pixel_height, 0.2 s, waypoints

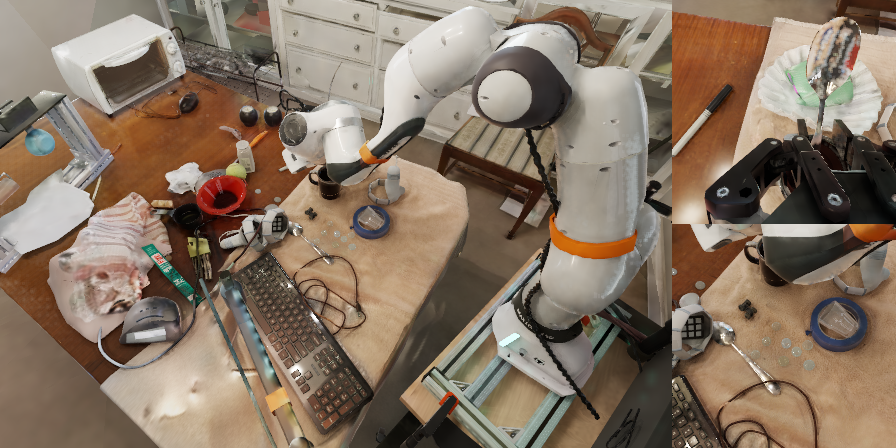R -3 774 824, 25 79 57, 92 0 -40, 27. Camera 888, 0 80 61, 100 0 0

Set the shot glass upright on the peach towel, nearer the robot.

R335161114499500499541
